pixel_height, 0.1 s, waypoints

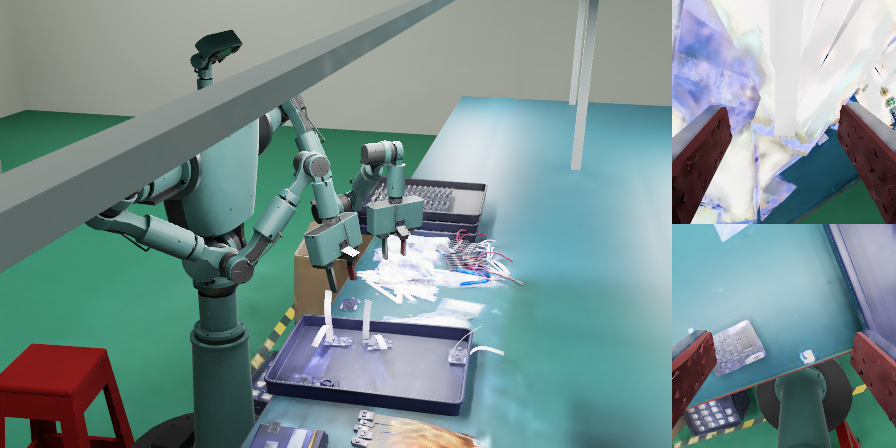R 17 758 1690, 20 98 -7, -61 7 -79, 63. L 155 796 1958, 0 100 0, -88 1 -47, 47. Camera 852, 0 34 94, 100 0 0

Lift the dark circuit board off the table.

R345280092506525498499 L394252056500500499499
